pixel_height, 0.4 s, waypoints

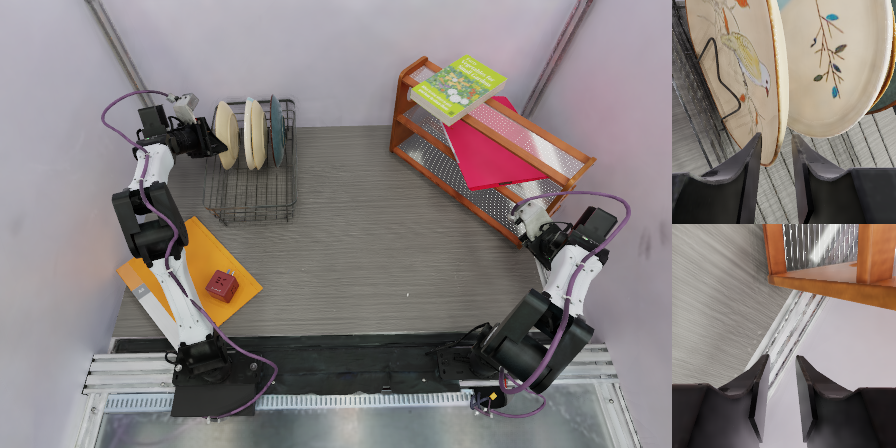R 481 854 437, 3 79 62, 74 -43 52, 23. L -340 823 757, 52 48 71, 85 -42 -33, 22. Camera 980, -2 85 52, 100 2 0

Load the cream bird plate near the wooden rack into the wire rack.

R544251127500500500501 L219144158504500504501
